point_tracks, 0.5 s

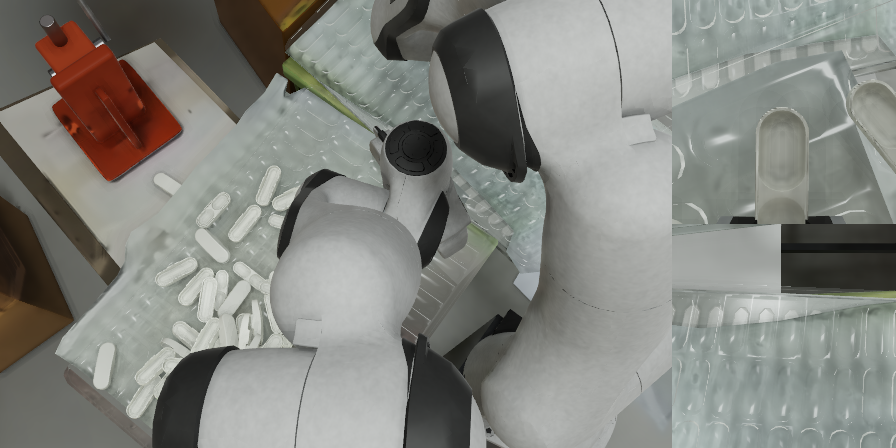R 184 -264 1061, 0 31 95, -72 -65 22, 31. L 122 -32 1029, 12 19 97, 53 82 -22, 18. Camera 1088, 0 -30 -95
0: (466.1, 10.2, 0.947)
1: (464.9, 66.5, 1.055)
2: (440.0, 46.9, 1.066)
10: (416.1, 183.7, 0.912)
11: (423.0, 213.3, 1.024)
12: (409.2, 193.4, 1.033)

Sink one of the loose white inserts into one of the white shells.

0: (466.0, 10.1, 0.947)
1: (465.3, 66.9, 1.055)
2: (439.6, 46.7, 1.066)
10: (357.0, 169.0, 0.878)
11: (352.2, 211.2, 0.986)
12: (341.3, 192.4, 0.994)
